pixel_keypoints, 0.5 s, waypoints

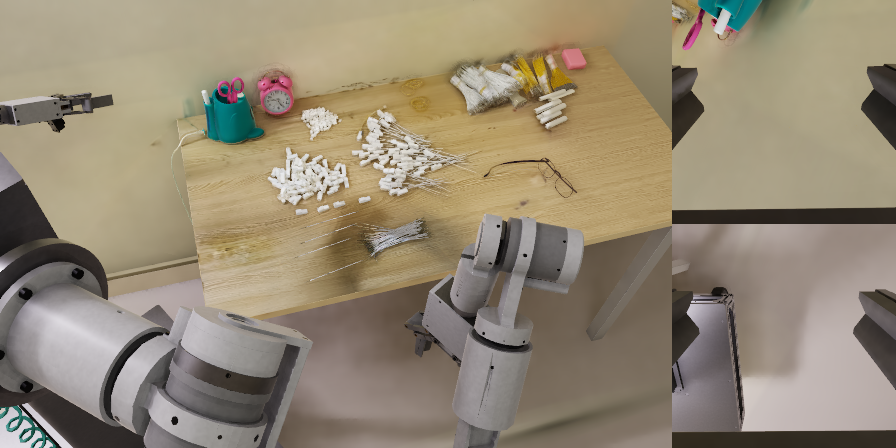R 163 221 988, -1 59 81, 68 60 -43, 74. L -513 -273 1430, 68 -28 68, -73 -18 66, 74. Camera 1188, 0 -59 -81

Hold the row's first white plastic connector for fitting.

R619664500584686500631751500 L255353528296359530314328530
